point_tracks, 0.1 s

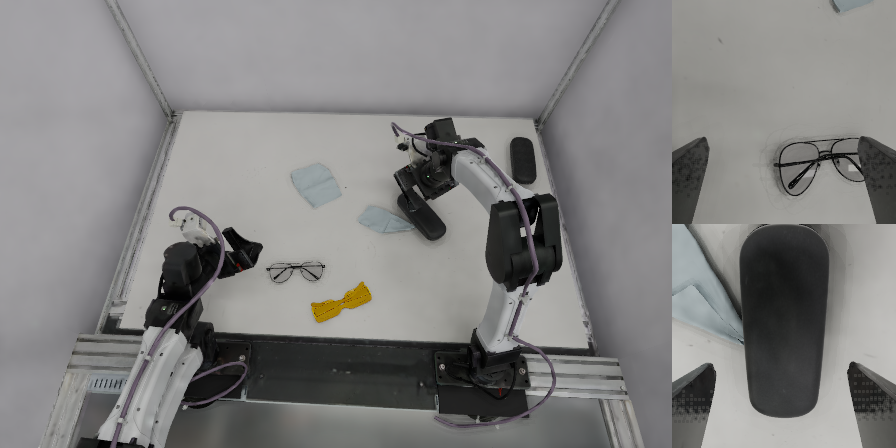R 218 -65 1034, -20 16 96, 84 -48 26, 80. L -218 58 953, 30 -55 78, 84 -23 -49, 91. Camera 960, -2 -49 -87
0: (445.0, 186.1, 0.919)
1: (407.2, 207.5, 1.021)
2: (438.4, 189.2, 1.047)
10: (213.9, 283.6, 0.859)
11: (259.6, 244.2, 0.925)
12: (224.4, 254.1, 0.980)

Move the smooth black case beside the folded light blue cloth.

0: (444.7, 186.5, 0.921)
1: (406.9, 207.8, 1.024)
2: (438.0, 189.6, 1.050)
10: (213.9, 283.6, 0.859)
11: (259.6, 244.1, 0.925)
12: (224.4, 254.0, 0.980)
